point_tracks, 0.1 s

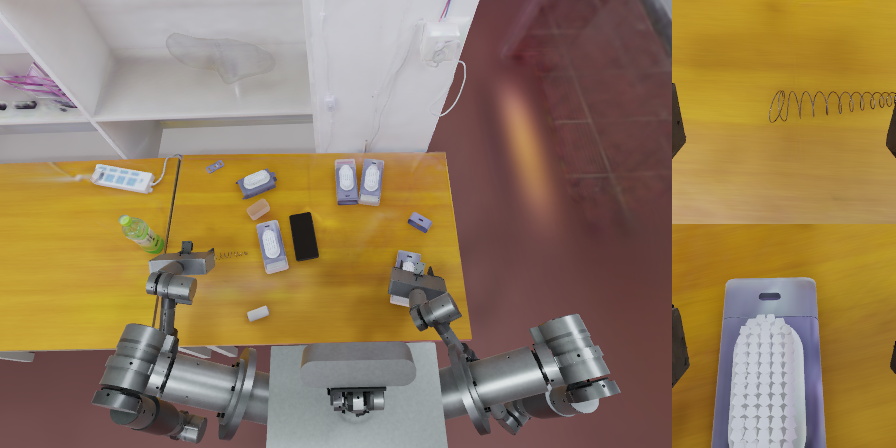R 240 135 1179, 16 -29 94, 97 21 -10, 78. L -419 90 1185, -1 -16 99, 100 -4 1, 78. Camera 1248, -1 -41 -91
0: (416.6, 286.2, 1.066)
1: (399.2, 265.1, 1.184)
2: (431.5, 272.2, 1.174)
10: (183.2, 263.8, 1.067)
11: (214.1, 252.8, 1.186)
12: (181.8, 254.3, 1.185)

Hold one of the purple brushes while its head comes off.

0: (413.1, 288.5, 1.069)
1: (396.4, 265.8, 1.185)
2: (428.5, 272.9, 1.175)
10: (182.4, 264.5, 1.066)
11: (213.4, 253.5, 1.185)
12: (181.1, 254.9, 1.184)
